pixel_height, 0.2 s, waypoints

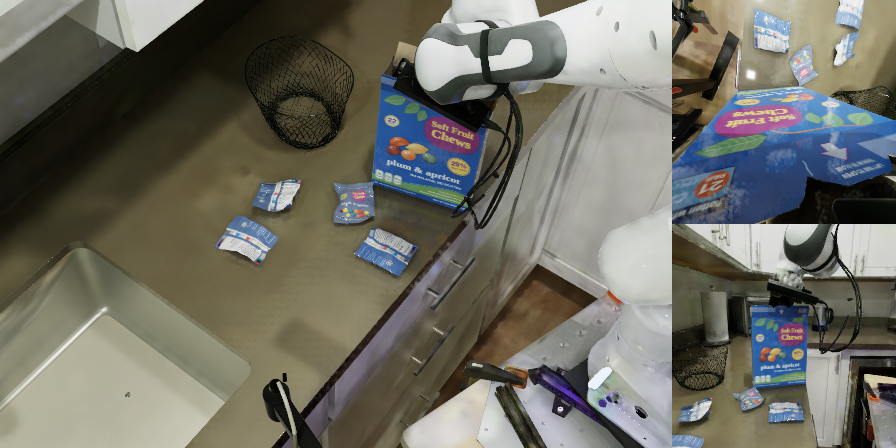R 133 1070 965, -25 97 8, -88 -26 39, 73. Camera 1202, 0 81 58, 100 0 0

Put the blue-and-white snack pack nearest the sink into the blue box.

R423104177500500500499
